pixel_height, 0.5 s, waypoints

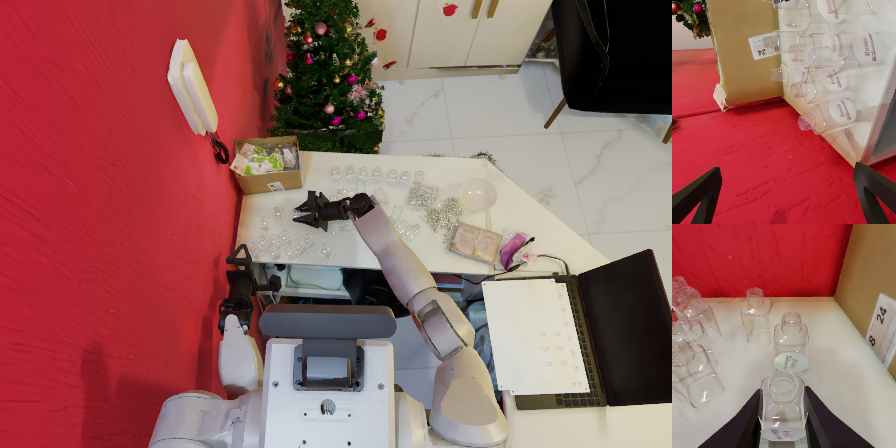R -136 1337 593, -94 35 5, 5 1 100, 27. L -267 1272 433, -1 39 92, 0 92 -39, 90. Camera 1372, -1 92 39, 100 1 0

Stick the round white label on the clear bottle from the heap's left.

R297215031500501500497 L246259100500500500499
